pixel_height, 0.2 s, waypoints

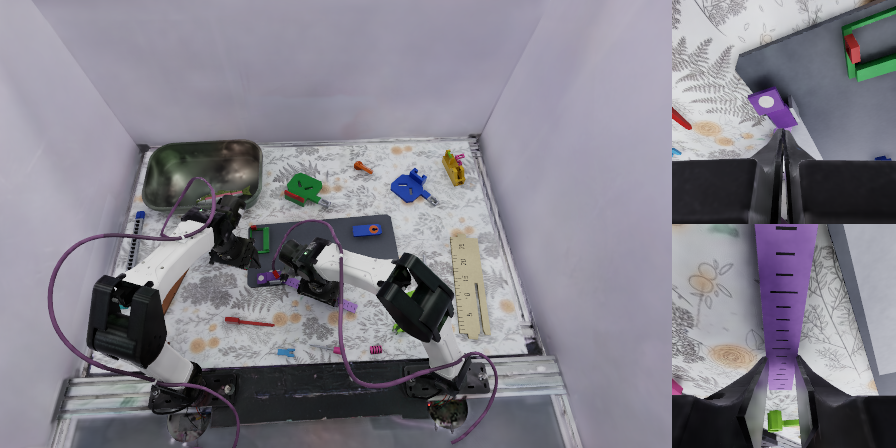R 2 945 290, 2 100 -1, 37 0 93, 24. L -209 887 363, 6 100 7, 25 -8 96, 0. Camera 966, 1 88 48, 100 -1 0

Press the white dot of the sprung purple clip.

R336299021500500498476 L255274059492496507500
